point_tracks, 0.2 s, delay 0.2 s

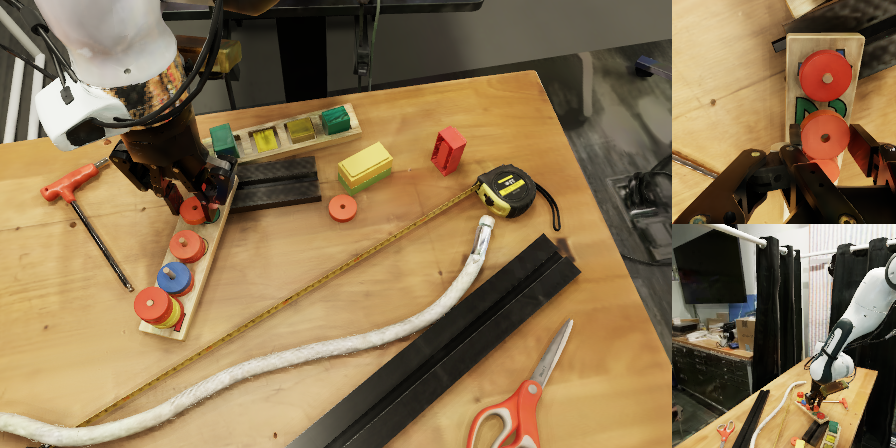R -168 -20 621, 4 56 83, 97 17 -16, 36. Camera 601, 0 -46 -89
0: (161.6, 135.7, 0.522)
1: (172.1, 203.0, 0.626)
2: (215.7, 210.7, 0.617)

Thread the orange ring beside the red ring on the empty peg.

0: (158.7, 156.8, 0.523)
1: (188.0, 210.5, 0.632)
2: (203.5, 213.5, 0.629)
